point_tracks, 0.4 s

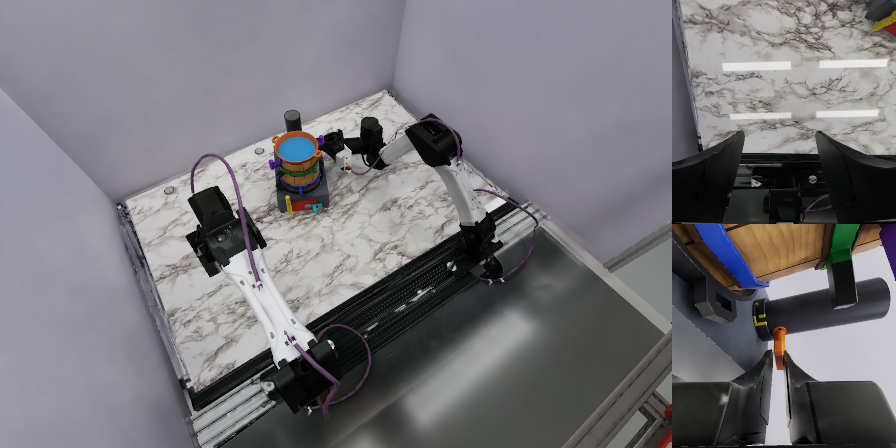R -66 -272 1155, -99 11 -7, -2 -69 -73, 12. L -236 70 791, -32 4 95, 83 -48 30, 83. Camera 940, 0 -53 -85
0: (351.6, 140.7, 1.163)
1: (317.0, 147.9, 1.167)
2: (316.4, 139.7, 1.143)
10: (237.1, 256.5, 0.677)
11: (254.5, 243.0, 0.806)
12: (214.2, 265.2, 0.775)

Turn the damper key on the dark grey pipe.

0: (352.0, 141.9, 1.163)
1: (317.1, 146.8, 1.165)
2: (316.9, 142.8, 1.147)
10: (237.2, 256.6, 0.677)
11: (254.6, 243.1, 0.806)
12: (214.2, 265.3, 0.776)
